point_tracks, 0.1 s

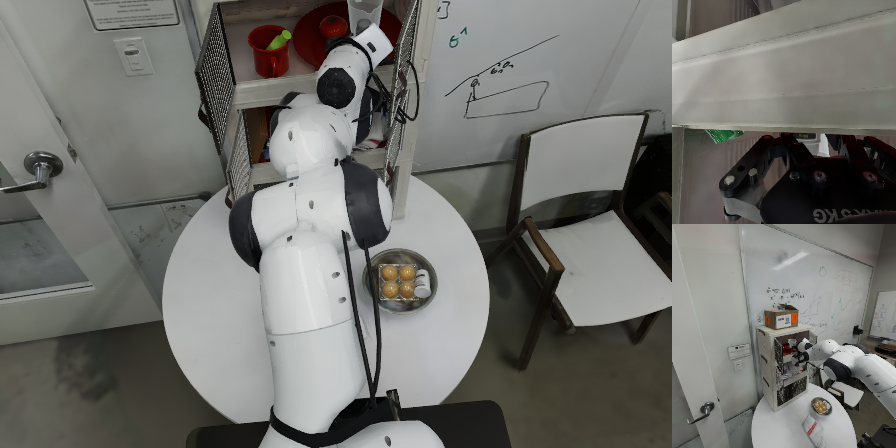R 59 -415 1252, 20 -53 83, -98 -17 12, 45. Camera 1389, 0 -56 -83
0: (353.3, 54.1, 1.153)
1: (376.7, 41.4, 1.248)
2: (348.2, 37.5, 1.256)

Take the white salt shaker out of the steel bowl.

0: (347.8, 57.4, 1.099)
1: (372.8, 44.2, 1.195)
2: (343.3, 40.3, 1.203)
